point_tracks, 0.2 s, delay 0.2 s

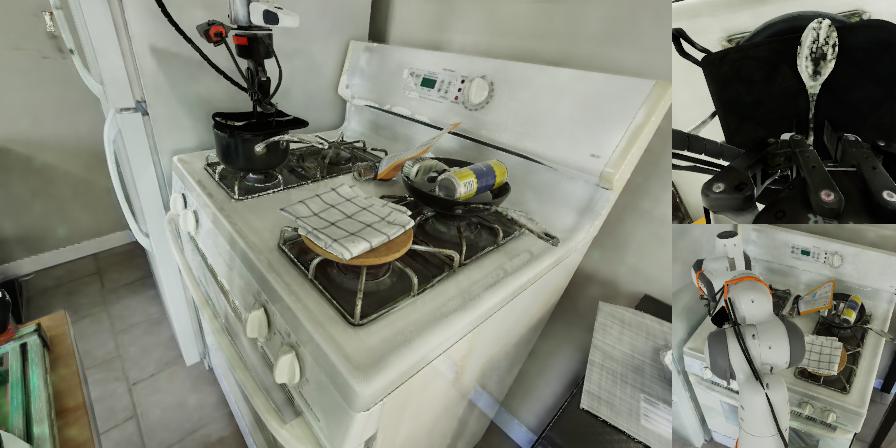R -169 -241 727, -5 85 53, -40 -50 77, 27. Camera 332, 5 -85 -53
0: (255.2, 54.4, 0.663)
1: (262.1, 117.9, 0.709)
2: (257.4, 112.6, 0.745)

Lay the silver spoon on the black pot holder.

0: (253.1, 35.9, 0.645)
1: (262.3, 104.1, 0.677)
2: (254.0, 95.9, 0.741)
